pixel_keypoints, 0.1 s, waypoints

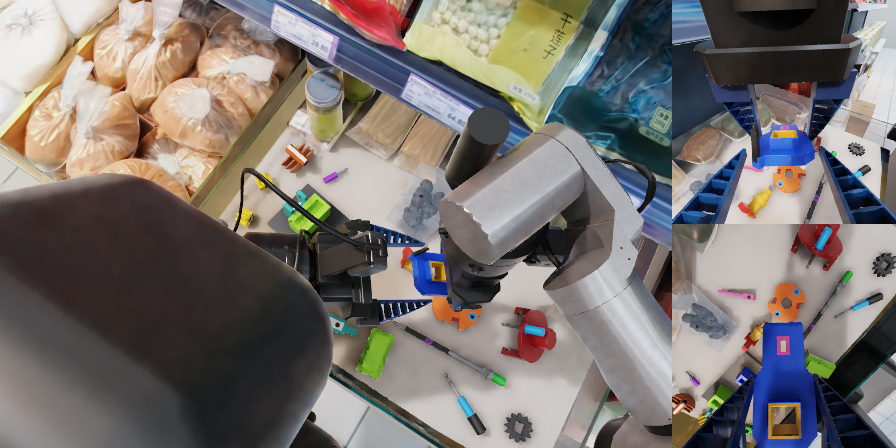R 147 66 691, 0 33 94, 6 94 -33, 56. L 106 64 680, 96 2 27, 7 94 -33, 72. Camera 886, 0 -33 -94

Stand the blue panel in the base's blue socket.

R631535500609556490612593510 L503572503595621504587525503
